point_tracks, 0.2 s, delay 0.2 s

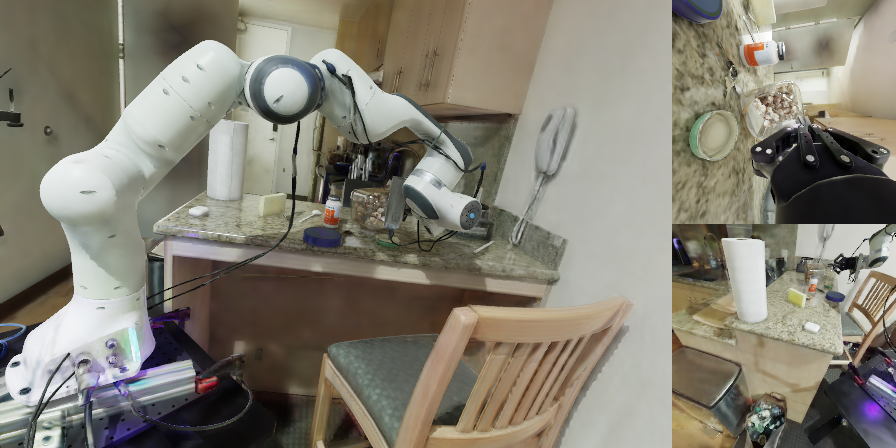R 172 -84 1073, -36 -19 91, 19 -97 -12, 5. Camera 336, 15 -95 -28
0: (413.8, 201.8, 0.963)
1: (390.9, 200.7, 1.074)
2: (392.6, 192.9, 1.071)

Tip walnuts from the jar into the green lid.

0: (416.0, 205.9, 0.957)
1: (393.5, 195.7, 1.062)
2: (395.5, 189.4, 1.056)
